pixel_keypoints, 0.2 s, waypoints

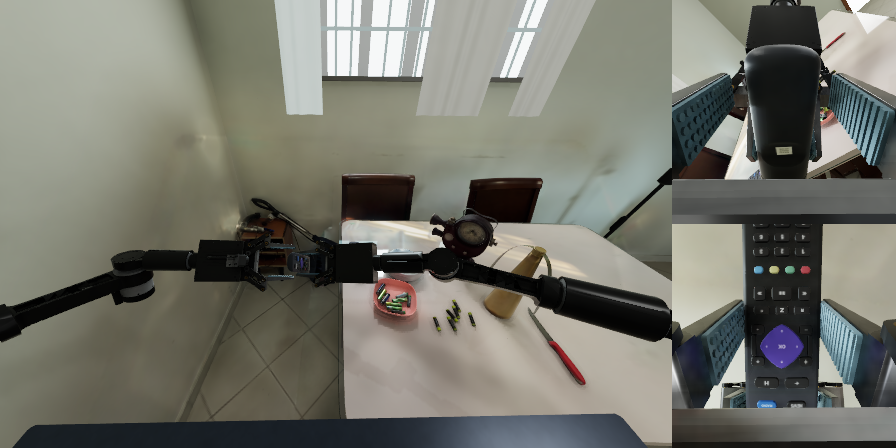R -92 110 598, -89 9 44, -1 98 -22, 49. L -109 94 535, 98 5 17, -1 98 -22, 65. Base. Camera 623, 1 -82 -57

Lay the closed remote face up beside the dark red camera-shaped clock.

R506559500467543499466575503 L400556496450586495452529498 B500500499
